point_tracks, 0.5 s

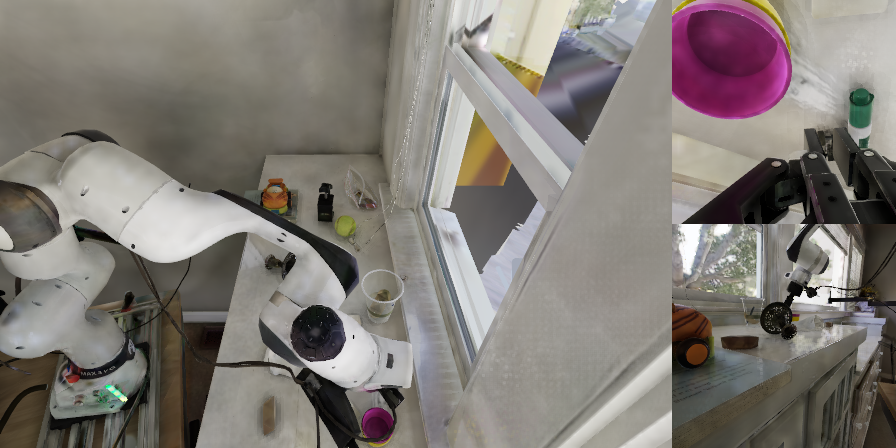R 98 310 725, 36 52 78, -56 -55 62, 16. Camera 753, 0 -75 -66
0: (368.1, 368.8, 0.631)
1: (391.7, 389.4, 0.713)
2: (379.9, 374.6, 0.736)

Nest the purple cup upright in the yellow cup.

0: (370.2, 375.0, 0.651)
1: (392.9, 394.5, 0.733)
2: (381.2, 379.7, 0.756)
